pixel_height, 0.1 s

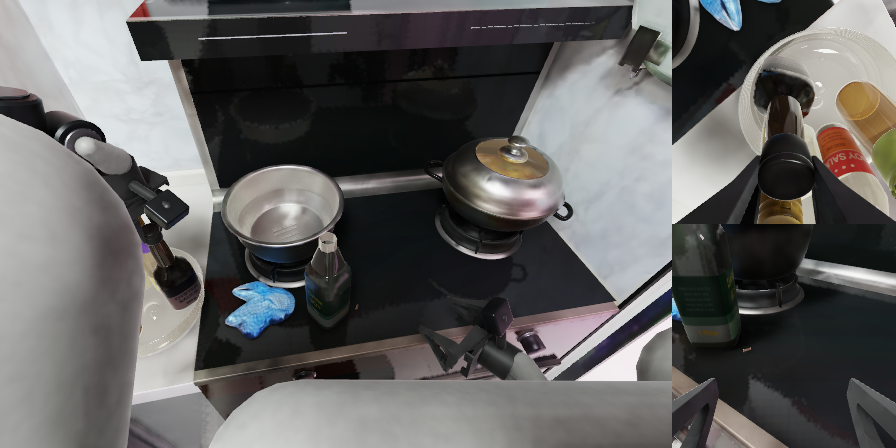R 194 542 298, -67 16 72, 73 0 68, 82. L -307 409 378, -1 100 -1, -49 -1 -87, 30. Base. Camera 637, 1 72 70, 100 -2 0

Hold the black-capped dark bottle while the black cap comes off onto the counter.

R439316094500500500499 L147227237500500500470 B500500500
